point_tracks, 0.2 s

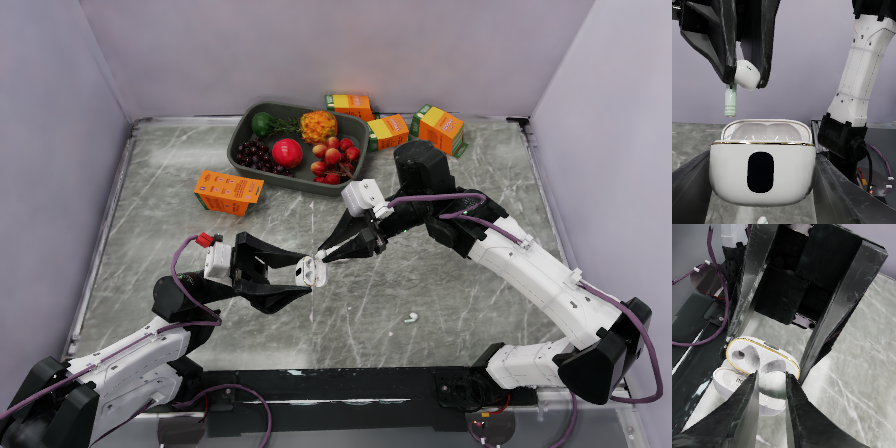R -15 44 701, -91 40 -5, -40 -87 29, 17. L -57 80 735, 92 -26 -31, 6 84 -54, 54. Camera 961, 1 -53 -85
0: (395.4, 221.1, 0.708)
1: (330.8, 262.1, 0.696)
2: (321.7, 241.4, 0.707)
10: (239.6, 288.2, 0.771)
11: (301.8, 293.2, 0.715)
12: (301.0, 252.7, 0.755)

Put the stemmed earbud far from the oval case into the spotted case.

0: (392.0, 221.4, 0.710)
1: (327.0, 260.7, 0.698)
2: (319.4, 243.7, 0.706)
10: (239.6, 288.2, 0.771)
11: (301.6, 281.6, 0.726)
12: (301.2, 263.5, 0.743)
